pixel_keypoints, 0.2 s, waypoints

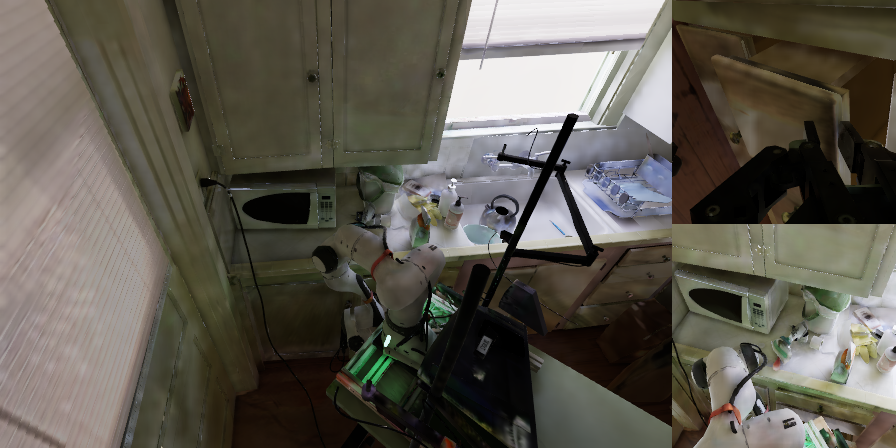R 155 509 1783, 22 9 97, 11 -99 7, 23. Camera 1197, 0 -73 -69

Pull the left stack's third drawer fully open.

R529654500532662496532640502
